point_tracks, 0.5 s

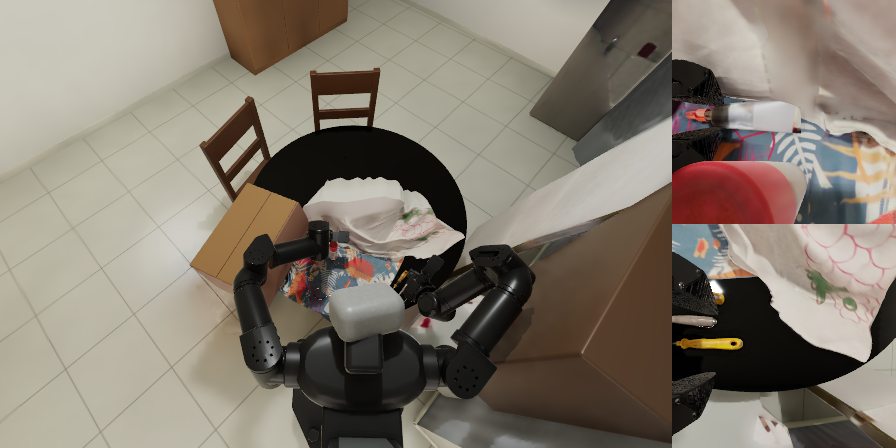R 359 228 1264, 35 4 94, 75 58 -31, 59. L -87 93 1441, -7 21 97, 0 98 -21, 21. Camera 1340, 0 -46 -89
0: (419.5, 282.6, 1.152)
1: (414.2, 272.6, 1.276)
2: (430.1, 284.7, 1.252)
10: (317.9, 239.3, 1.324)
11: (317.6, 247.7, 1.437)
12: (317.7, 239.3, 1.446)

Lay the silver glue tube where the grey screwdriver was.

0: (419.4, 282.6, 1.151)
1: (414.1, 272.5, 1.276)
2: (430.2, 284.7, 1.252)
10: (318.3, 234.8, 1.277)
11: (318.0, 243.4, 1.390)
12: (318.1, 235.6, 1.398)
